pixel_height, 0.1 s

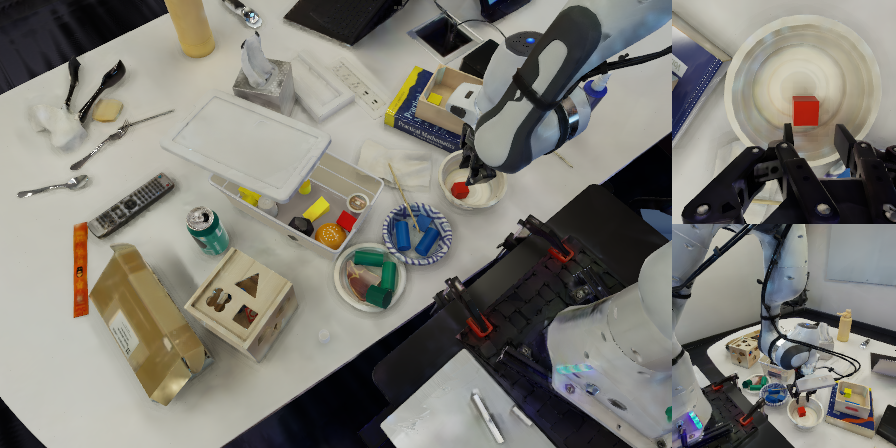R 288 803 528, 0 100 -1, 15 -1 -99, 41. Camera 896, 0 89 45, 100 0 0

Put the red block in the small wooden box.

R465179068500499500506
